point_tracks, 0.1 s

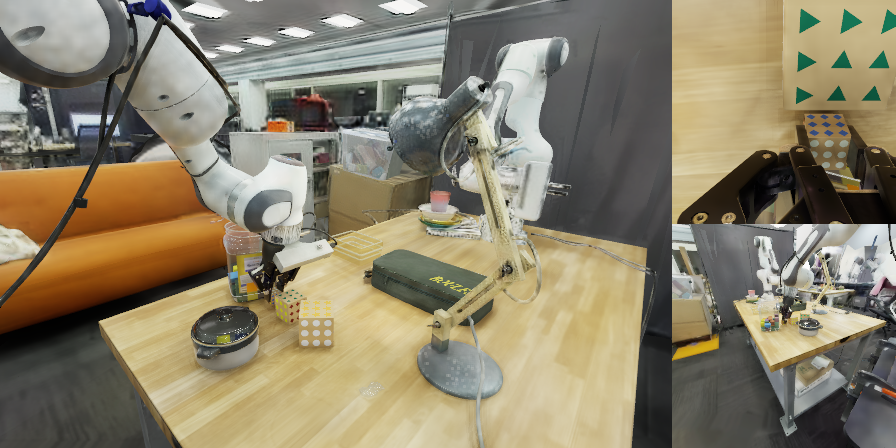R -153 173 819, -16 88 44, -75 18 -64, 29. Camera 440, 1 -96 -29
0: (278.1, 253.2, 0.766)
1: (282.5, 290.9, 0.835)
2: (265.2, 297.3, 0.803)

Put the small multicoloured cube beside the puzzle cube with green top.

0: (279.2, 253.7, 0.769)
1: (286.5, 290.7, 0.842)
2: (264.2, 298.9, 0.801)
